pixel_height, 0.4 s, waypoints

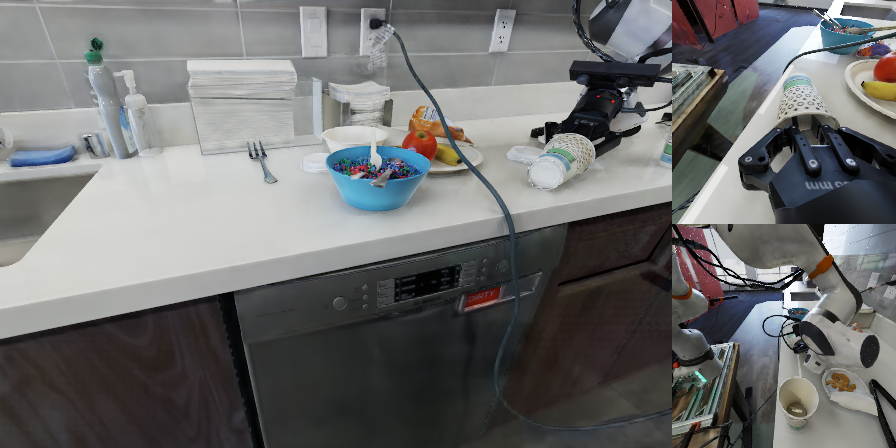R 448 216 618, -62 56 -55, -66 0 75, 27. Camera 248, 0 50 87, 100 0 0

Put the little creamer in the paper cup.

R563162032503501498482
